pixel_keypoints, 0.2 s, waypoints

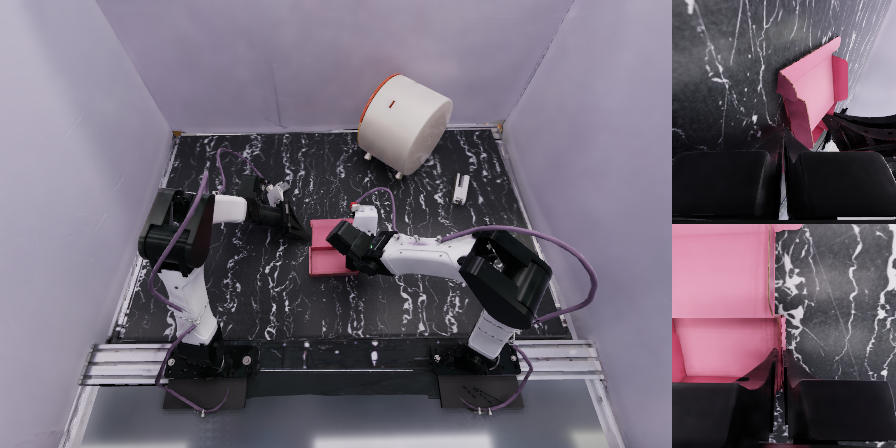R 55 89 907, -6 -12 99, 100 -1 6, 6. L -89 28 956, 79 16 60, 60 -43 -67, 0. Camera 856, 0 -51 -86

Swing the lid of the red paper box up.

R526565500517549500524549500 L436507510475516505472520505
